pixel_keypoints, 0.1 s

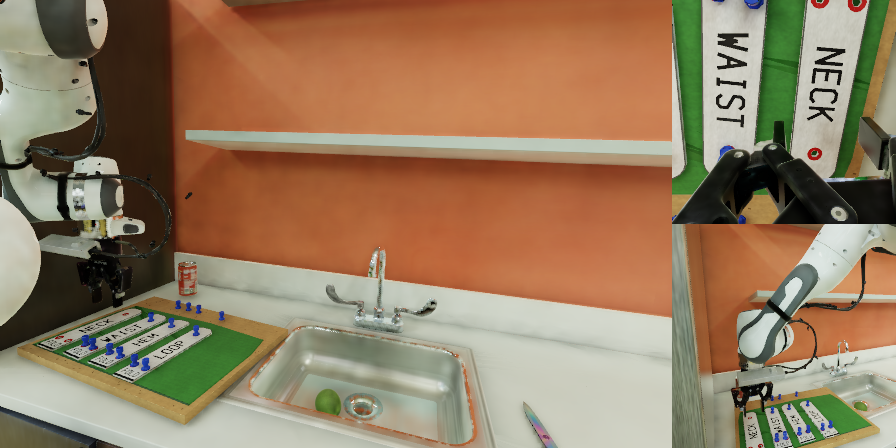R -559 190 802, -5 98 18, -97 -10 24, 55. Camera 532, 5 -99 -16

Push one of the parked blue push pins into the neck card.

R289542537305612544278610521
